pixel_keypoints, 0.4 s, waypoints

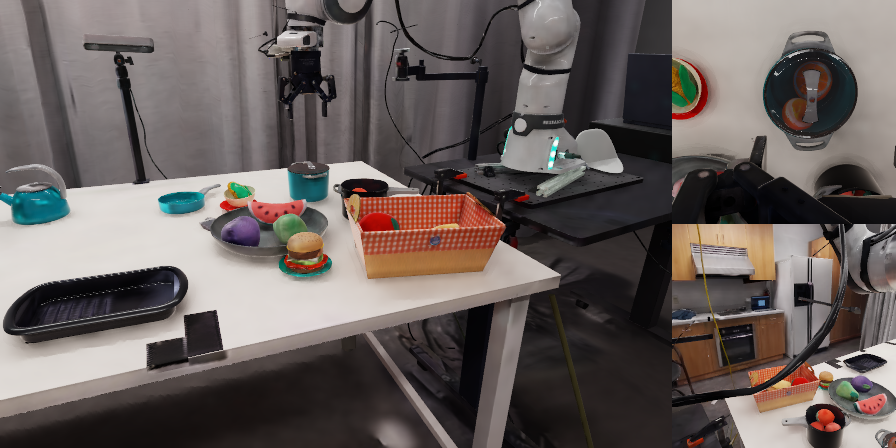R -73 -271 1137, 1 93 37, 92 -15 35, 88. Camera 392, 0 -93 -38

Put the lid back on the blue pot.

done
